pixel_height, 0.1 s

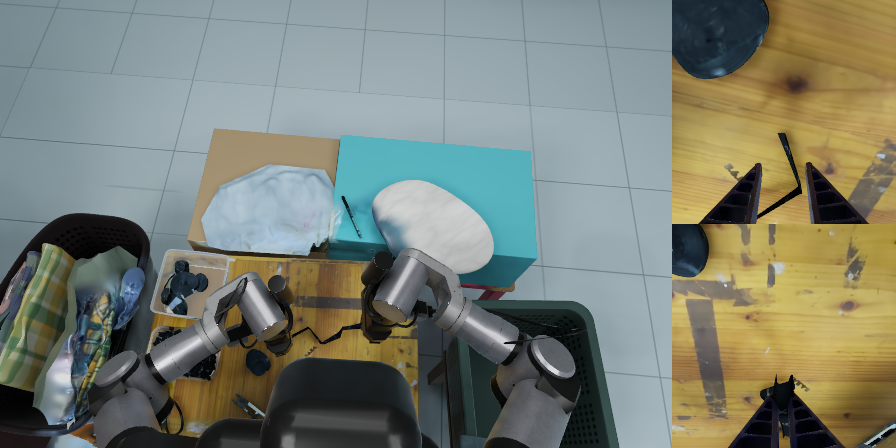R 63 1143 283, -13 99 -1, 3 0 -100, 8. L -120 1236 283, 5 100 1, -24 0 97, 30. Camera 1286, 0 91 42, 100 0 0

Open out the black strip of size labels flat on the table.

R359322159500500504492 L285335050500500500502
